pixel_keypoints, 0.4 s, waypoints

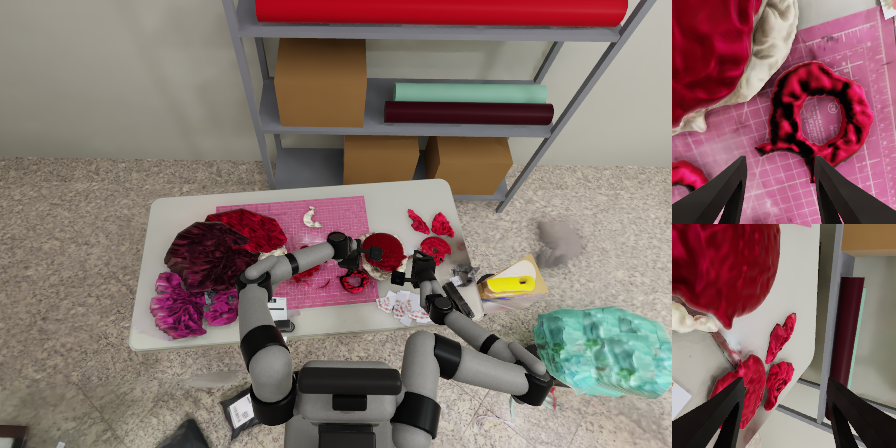R 272 119 1326, -13 -52 85, -1 -85 -52, 53. L 62 140 1377, 19 53 83, -19 85 -50, 43. Camera 1344, 0 -49 -87

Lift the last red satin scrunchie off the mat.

R590591489570565484570540469 L516551538518586535523559537
